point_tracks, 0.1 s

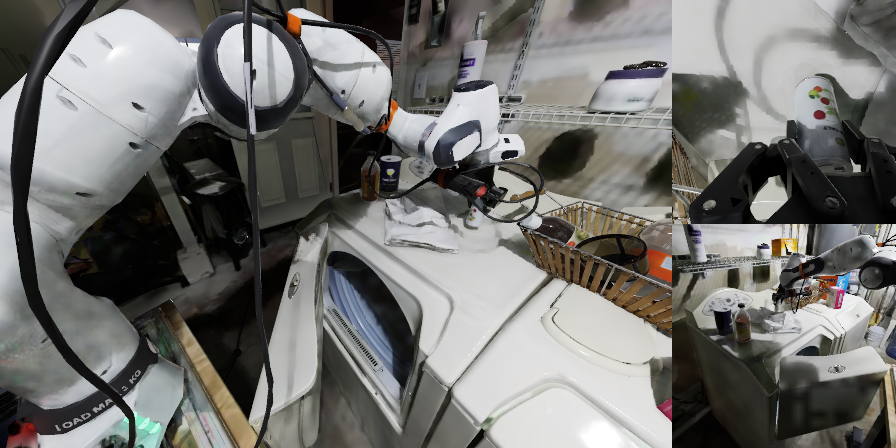R 417 -50 646, 44 65 62, -43 -46 78, 41. Camera 389, -4 -85 -52
0: (477.3, 174.4, 0.572)
1: (489.3, 211.2, 0.623)
2: (469.7, 202.8, 0.670)

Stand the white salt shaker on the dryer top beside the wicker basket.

0: (480.3, 174.8, 0.573)
1: (484.8, 209.0, 0.639)
2: (478.2, 206.1, 0.656)
